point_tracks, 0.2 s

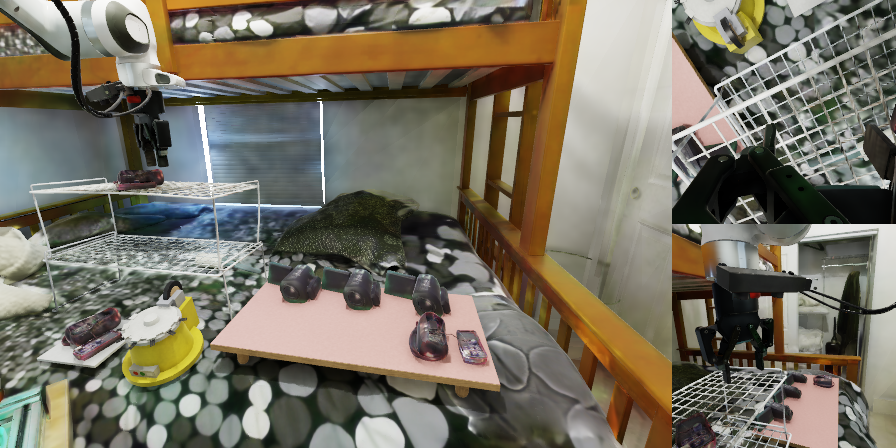R -432 -146 806, 5 96 28, -75 -14 64, 66. Camera 509, -2 -95 -30
0: (147.3, 111.7, 0.773)
1: (165.1, 164.4, 0.778)
2: (150.6, 163.4, 0.834)

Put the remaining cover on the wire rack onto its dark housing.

0: (122.8, 111.9, 0.806)
1: (137.4, 162.6, 0.807)
2: (127.0, 161.7, 0.865)
